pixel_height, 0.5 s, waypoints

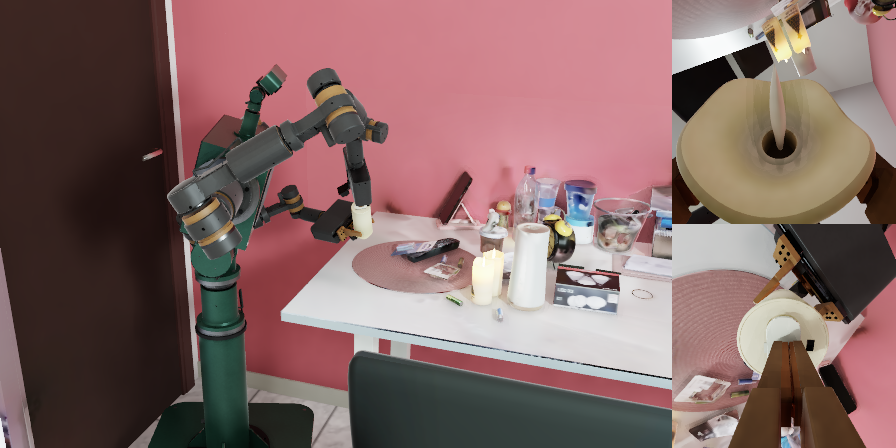R 67 617 1864, 10 87 48, -18 -46 87, 0. L 79 705 1907, 70 -9 -70, 61 -44 66, 52. Base. Camera 812, 0 34 94, 100 0 0

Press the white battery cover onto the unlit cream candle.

R361204189500501501500 L364227107500500500459 B500500500
